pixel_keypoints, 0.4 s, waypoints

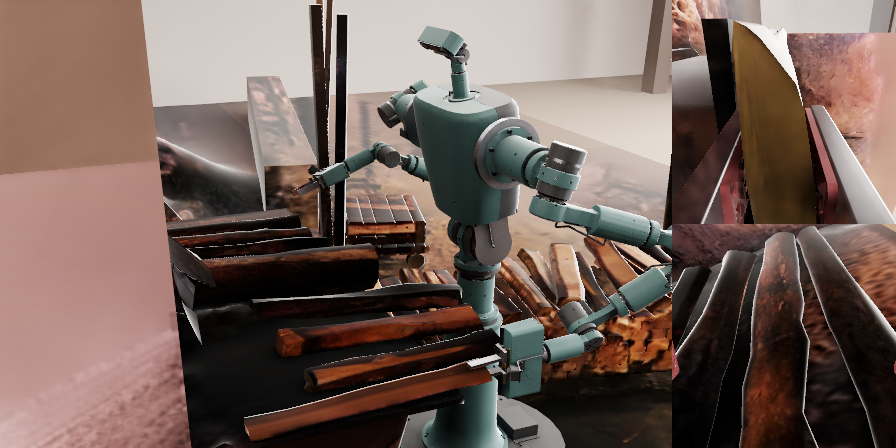R -109 -95 2293, -87 46 -17, -22 -5 97, 86. L 273 289 1531, -93 16 -32, -4 -93 -35, 16. Camera 823, 0 -94 -34

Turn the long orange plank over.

R498425500467452500460452500 L688710504637701499635752508
